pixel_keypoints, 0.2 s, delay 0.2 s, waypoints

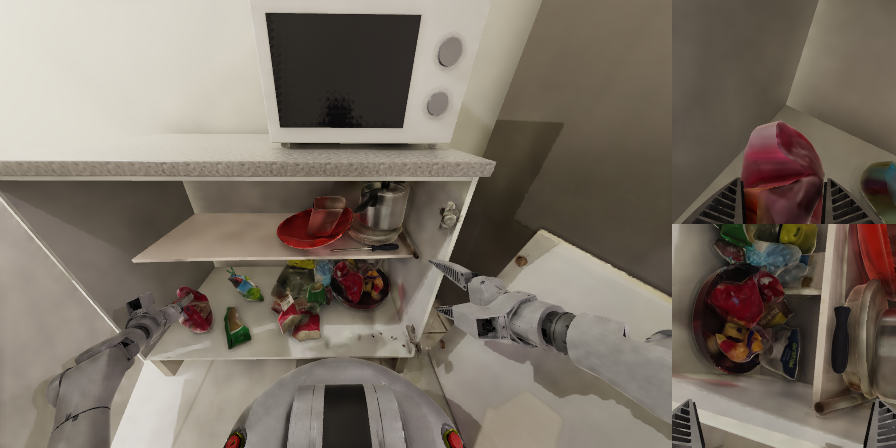R 274 166 511, -21 4 98, -13 -99 2, 119. L -614 305 750, -27 -1 96, 88 -40 24, 54. Base. Camera 813, 0 -86 -51

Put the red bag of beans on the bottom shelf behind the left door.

R642614500604631500596551501 L329632498363600507330623490 B500500500
